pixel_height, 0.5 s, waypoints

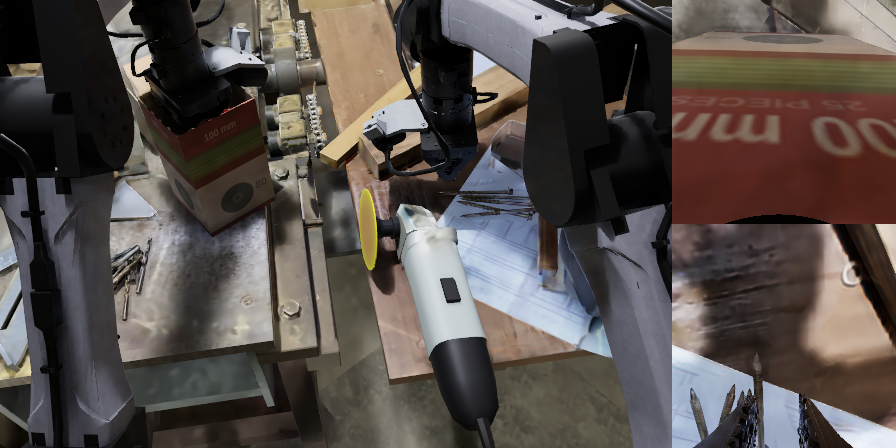R 120 525 532, 11 99 5, 6 -6 100, 23. L -198 461 540, 0 100 -3, 63 -2 -77, 22. Camera 567, -4 77 64, 100 6 0

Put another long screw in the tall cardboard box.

R449190009491500497499 L203137105500500500501
